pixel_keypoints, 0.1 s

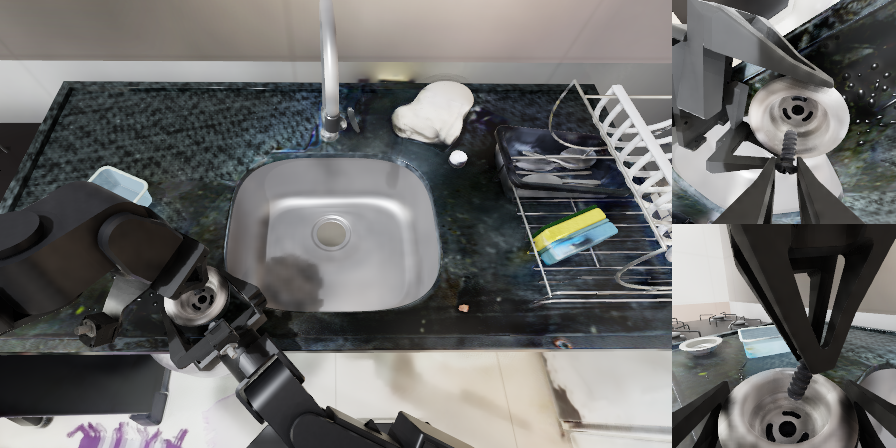R -197 100 492, -69 -69 21, 71 -61 34, 89. L -187 71 464, 15 43 89, -88 -36 33, 16. Camera 553, 1 -46 -89

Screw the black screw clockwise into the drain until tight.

R415703500330643502391569498 L301528500355575494366584506
